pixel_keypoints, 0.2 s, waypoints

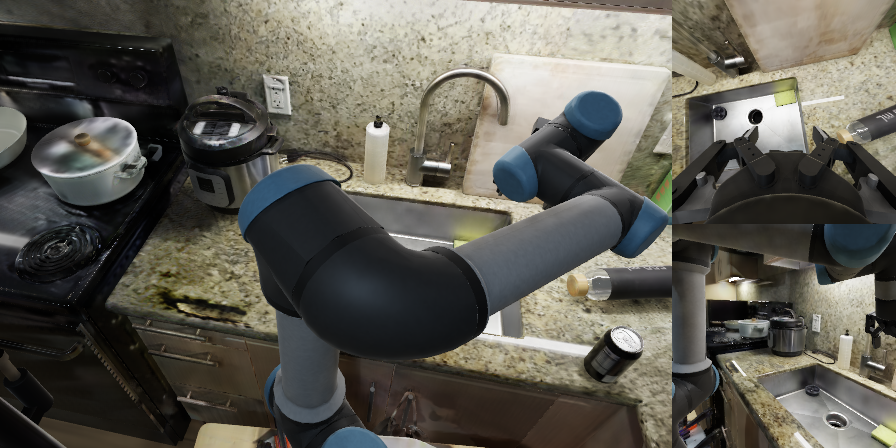R 384 -54 920, 3 37 93, 93 32 -16, 85. Camera 849, -1 -69 -72

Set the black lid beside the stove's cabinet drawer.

R661399488608434478659436509
